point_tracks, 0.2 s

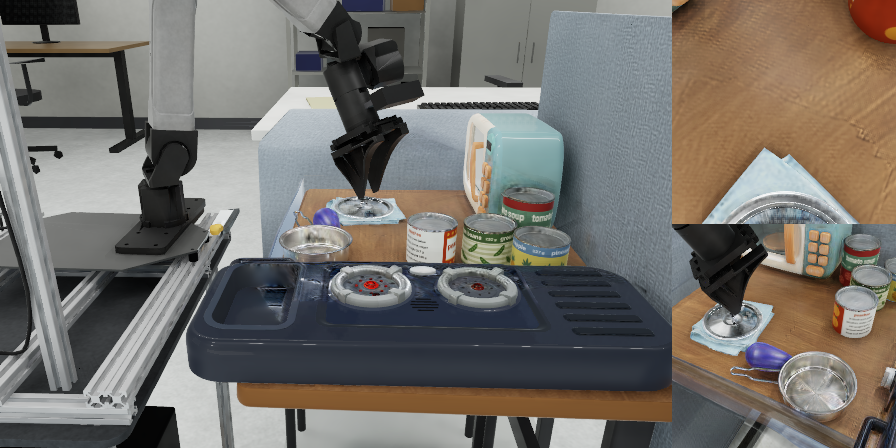R 50 -59 911, 37 93 3, -68 30 -66, 34. Camera 329, 0 -93 -37
0: (339.1, 120.1, 0.907)
1: (376.7, 184.1, 0.929)
2: (355.6, 192.5, 0.893)

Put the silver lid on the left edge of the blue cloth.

0: (339.1, 121.5, 0.908)
1: (376.1, 185.8, 0.930)
2: (354.7, 194.0, 0.894)
